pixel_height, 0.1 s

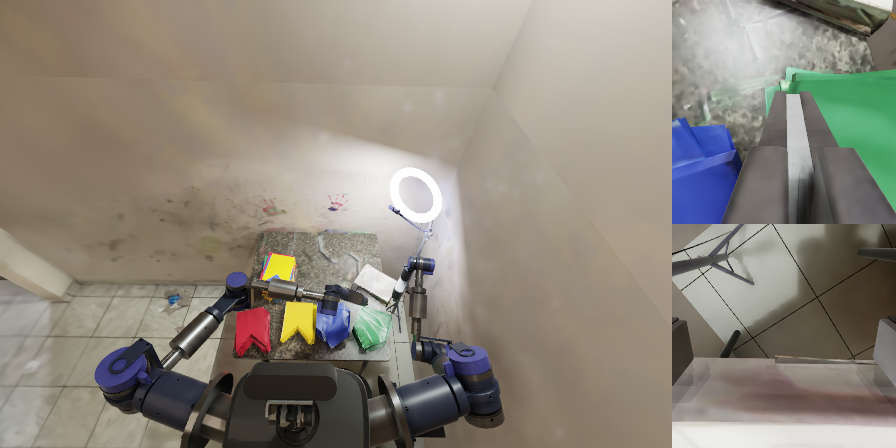R 351 1328 613, 2 100 0, -56 1 -83, 75. L 121 1206 525, 37 89 25, 88 -25 -41, 0. Camera 1356, 1 78 63, 100 -2 0

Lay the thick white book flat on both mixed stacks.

R396293030500500501499 L357301147501498504500
